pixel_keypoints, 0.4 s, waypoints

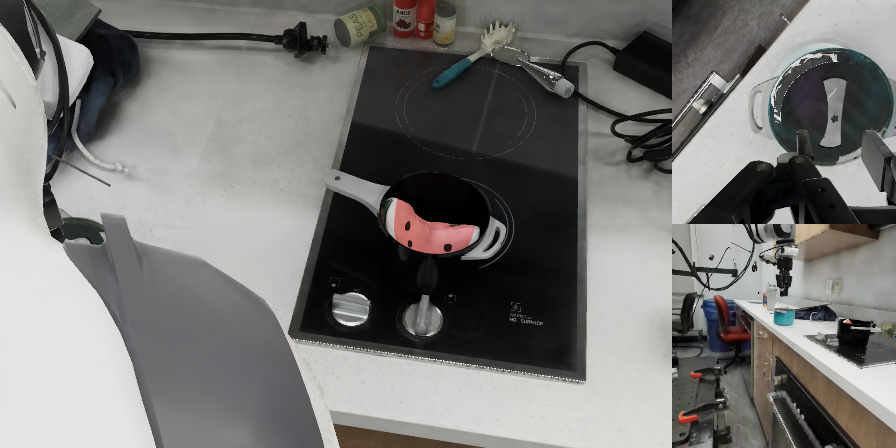R -271 -6 798, 2 63 78, -52 -66 54, 38. Camera 755, -3 -65 -76

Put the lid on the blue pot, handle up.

R164356483216533481196471484
